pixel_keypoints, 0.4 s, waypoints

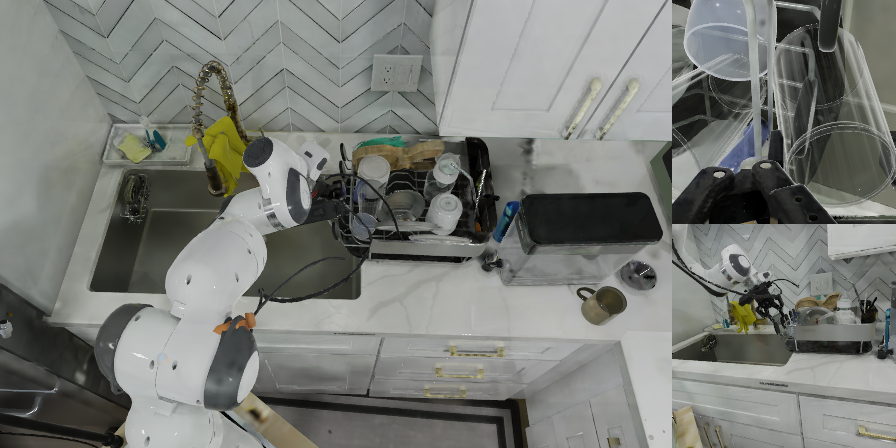R -15 -56 1240, 39 24 89, -92 18 36, 57. Camera 1178, 0 -51 -86

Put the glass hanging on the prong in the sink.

R446403424478427436465432425
